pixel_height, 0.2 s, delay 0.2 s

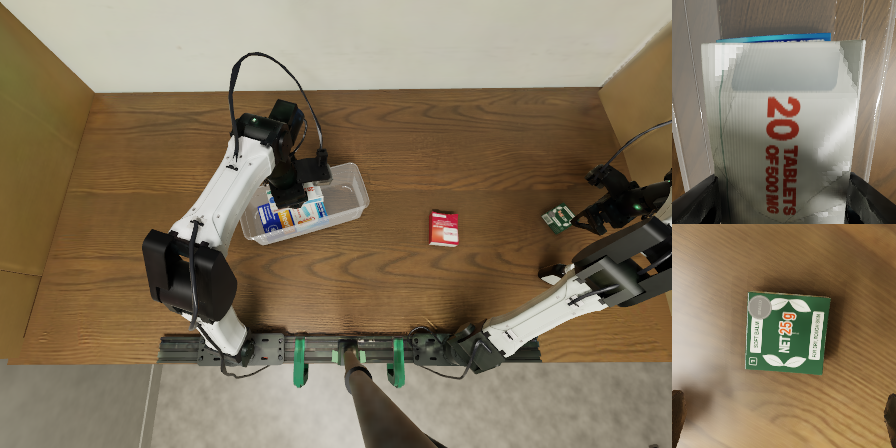R 607 734 273, -13 98 16, 84 2 54, 93. L -106 685 300, 10 99 2, 29 -1 -96, 51. Camera 838, -1 95 32, 100 1 0

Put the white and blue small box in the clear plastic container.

R576215064500504500501 L294206107495500502497
